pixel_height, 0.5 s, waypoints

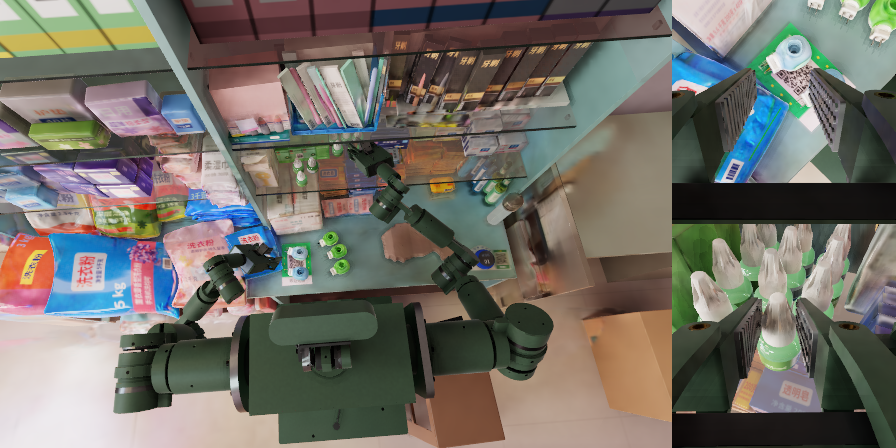R 45 1066 684, -34 56 76, 91 0 41, 25. L -241 1207 317, 27 91 30, 75 0 -66, 39. Camera 1397, -2 94 34, 100 2 0

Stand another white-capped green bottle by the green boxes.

R356149368500500500491 L274255191500500500502
